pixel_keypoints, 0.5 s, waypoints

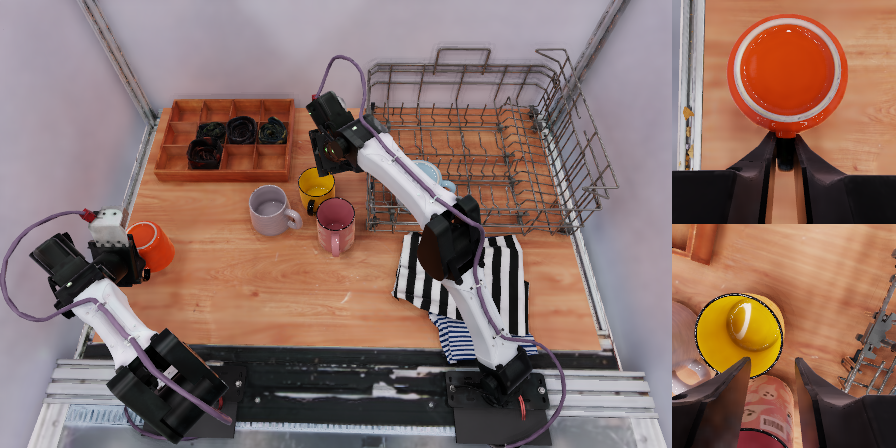R -8 -129 1017, -19 -6 98, 95 -25 17, 35. L -414 78 921, 3 -36 93, 100 0 -3, 13. Camera 948, -2 -50 -86

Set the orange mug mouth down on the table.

R506421516489433517509425514 L274598499308555500299555499
